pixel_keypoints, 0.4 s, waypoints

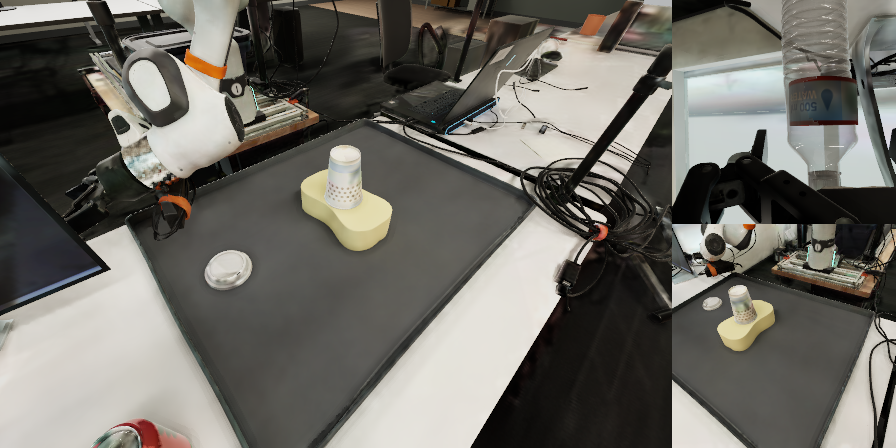R -469 -17 467, -89 46 7, 30 67 -68, 89. Camera 473, 1 -70 -72

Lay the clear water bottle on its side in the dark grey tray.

R259466506216481509187547513
